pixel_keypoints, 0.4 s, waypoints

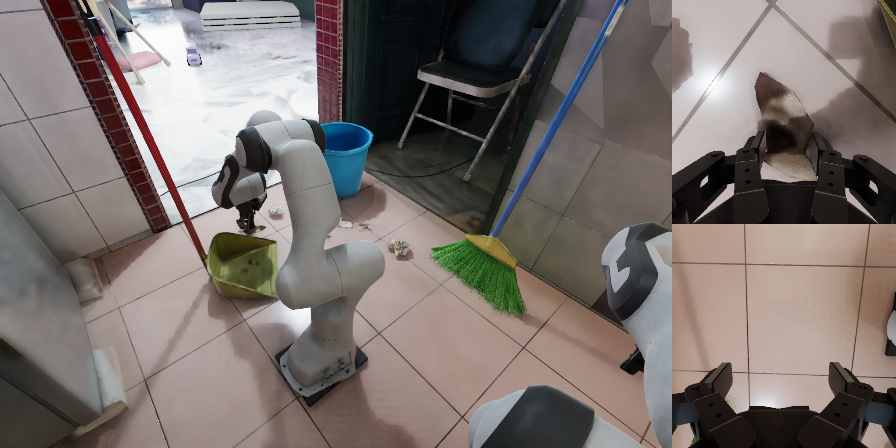R 568 244 628, 3 75 66, -76 45 -47, 85. L -356 10 1365, -2 75 66, -20 64 -74, 39. Camera 917, 0 -76 -65

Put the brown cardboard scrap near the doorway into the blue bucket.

L409462487414500499416495478
